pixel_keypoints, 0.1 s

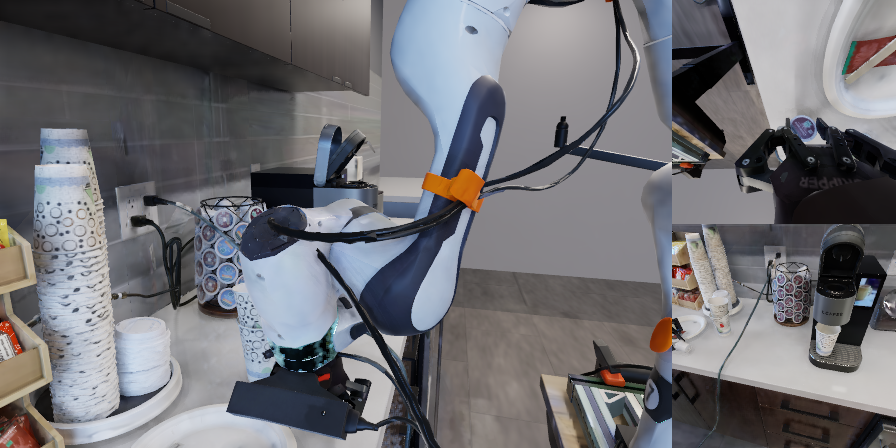R -11 276 614, 14 79 59, -94 -8 33, 50. Camera 438, 0 -98 -21

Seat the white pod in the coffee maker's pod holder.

R492588576519690546491678544
